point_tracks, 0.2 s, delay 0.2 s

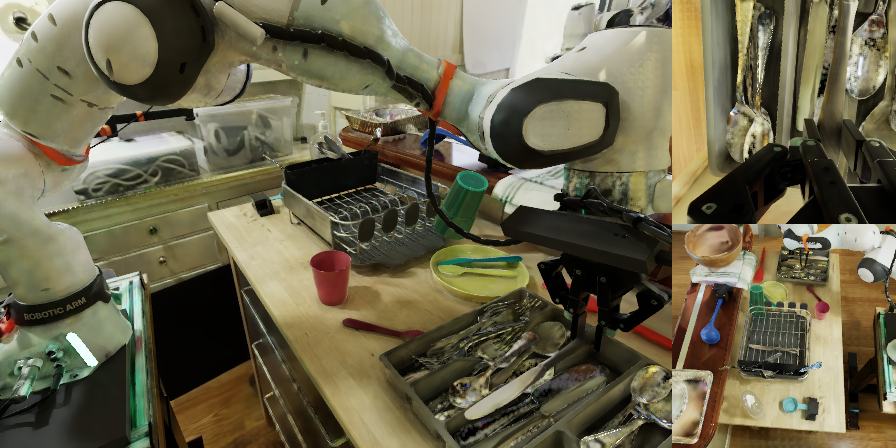R 321 141 441, 11 95 31, -49 -22 84, 20. Camera 428, -5 -90 -44
0: (601.2, 247.3, 0.404)
1: (607.2, 342.7, 0.424)
2: (572.5, 327.5, 0.457)

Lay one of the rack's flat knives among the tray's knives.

0: (610.3, 250.8, 0.404)
1: (607.6, 341.6, 0.433)
2: (589.4, 333.7, 0.450)
